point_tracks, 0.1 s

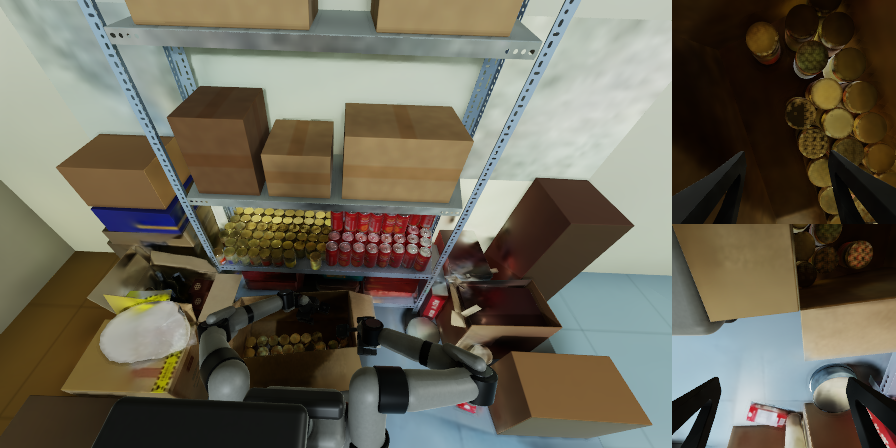R 110 445 1033, -1 69 72, 4 -72 69, 89. L -99 418 1223, 32 72 62, -26 70 -67, 58. Camera 1038, 2 -70 -72
0: (367.9, 328.3, 0.947)
1: (365.5, 356.8, 0.996)
2: (364.5, 327.4, 1.071)
10: (303.4, 302.9, 1.149)
11: (311.0, 325.6, 1.197)
12: (316.6, 309.4, 1.250)

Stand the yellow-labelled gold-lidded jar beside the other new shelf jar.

10: (304.8, 308.3, 1.166)
11: (311.5, 331.1, 1.211)
12: (317.9, 315.2, 1.264)
